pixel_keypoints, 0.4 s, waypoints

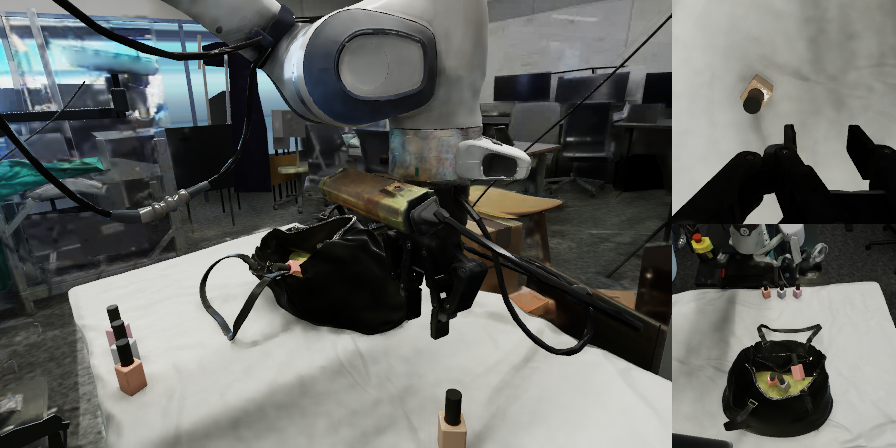R 103 109 453, 3 95 31, -49 -25 83, 42. Camera 395, -5 -95 -32

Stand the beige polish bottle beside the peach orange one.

R619546407638726416593680420
